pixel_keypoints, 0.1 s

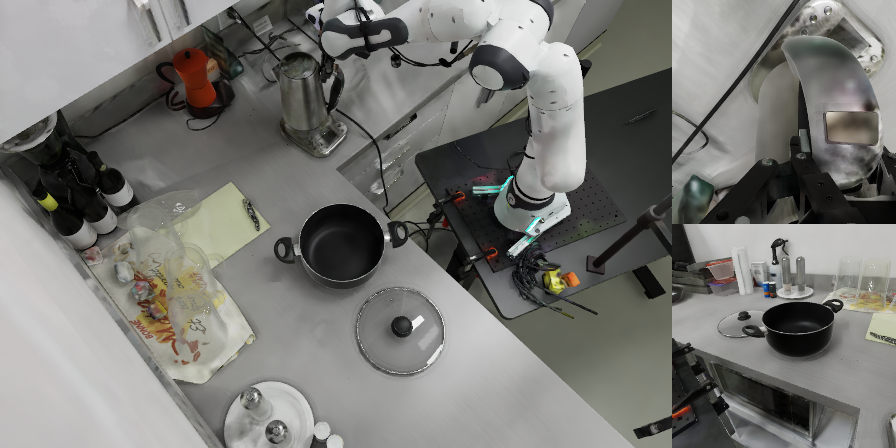R -38 -443 1562, -20 44 88, 0 90 -45, 36. Camera 1447, 0 -45 -89

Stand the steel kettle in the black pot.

R501249473492290470492298480
